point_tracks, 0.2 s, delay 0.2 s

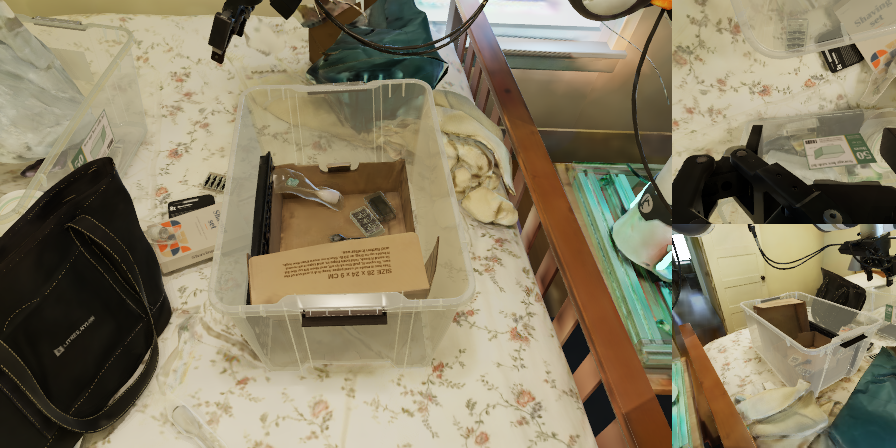R -197 -319 971, -35 54 77, -26 73 -63, 87. Camera 908, 0 -65 -76
0: (241.0, -10.6, 0.879)
1: (238.0, 32.3, 1.005)
2: (214.8, 63.4, 0.937)

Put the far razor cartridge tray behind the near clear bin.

done
